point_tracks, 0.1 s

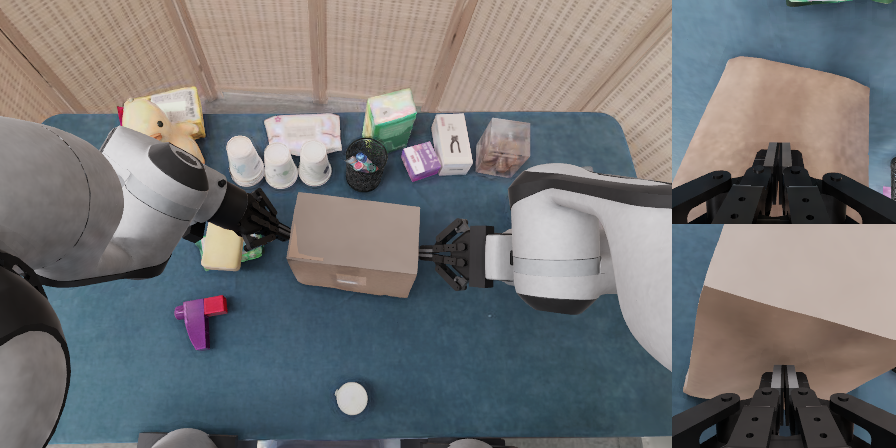R 168 53 769, -67 1 74, 3 -100 5, 1. L -101 16 791, 67 38 64, -2 -85 52, 1. Camera 848, 1 -36 -93
0: (489.0, 255.9, 0.680)
1: (427.5, 258.8, 0.768)
2: (427.7, 247.2, 0.769)
10: (229.6, 207.1, 0.714)
11: (282.8, 227.9, 0.796)
12: (282.2, 237.6, 0.785)

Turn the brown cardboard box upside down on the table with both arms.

0: (488.9, 256.5, 0.682)
1: (427.4, 259.4, 0.770)
2: (427.6, 248.5, 0.771)
10: (228.8, 206.6, 0.711)
11: (282.5, 227.6, 0.792)
12: (282.0, 236.8, 0.782)
